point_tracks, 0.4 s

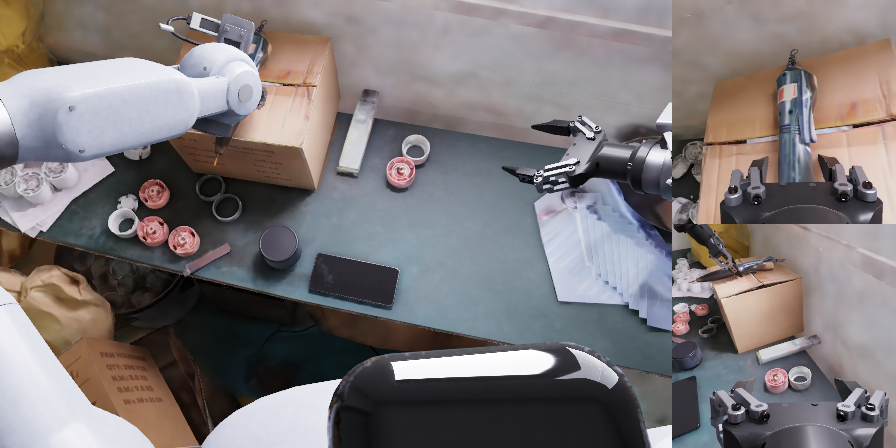R 280 -116 824, -65 -24 72, 60 -74 30, 89. L -169 -229 931, -9 -21 97, 95 26 14, 57. Camera 989, 0 -39 -92
0: (598.8, 159.4, 0.738)
1: (501.6, 173.0, 0.808)
2: (537.5, 123.2, 0.841)
10: (230.9, 89.0, 0.815)
11: (259.7, 97.7, 0.937)
12: (216.0, 84.4, 0.926)

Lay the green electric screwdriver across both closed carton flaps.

0: (598.7, 159.5, 0.738)
1: (501.5, 173.0, 0.808)
2: (537.4, 123.1, 0.841)
10: (230.0, 87.6, 0.795)
11: (260.1, 96.2, 0.917)
12: (213.9, 82.0, 0.906)
